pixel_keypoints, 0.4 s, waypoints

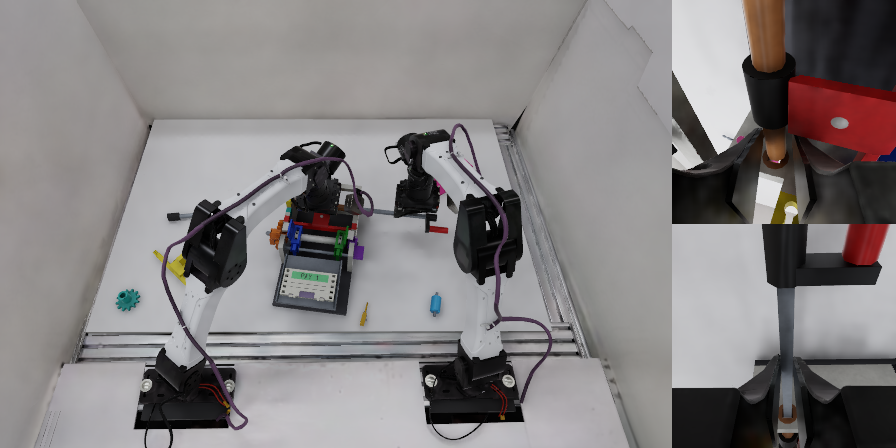R 162 -30 1029, 6 53 85, -14 84 -52, 9. L -70 -53 1045, 9 26 96, -13 96 -25, 26. Camera 946, 0 -53 -85

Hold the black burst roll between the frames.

R565440501563478498562488503 L465445500471484499474454501
